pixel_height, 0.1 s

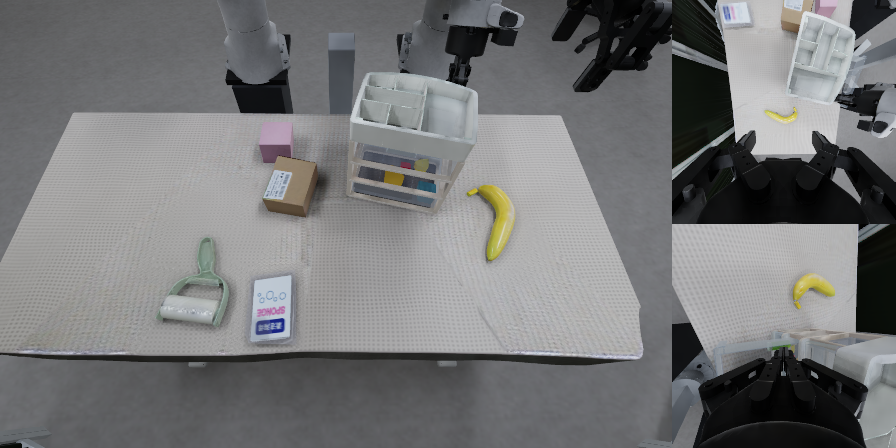R 249 529 550, -5 87 -49, -21 -49 -85, 1. L 284 264 357, 0 100 0, 2 0 100, 85. Camera 659, 0 89 45, 100 0 0

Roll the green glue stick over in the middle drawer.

R448115113499500501499 L572059395
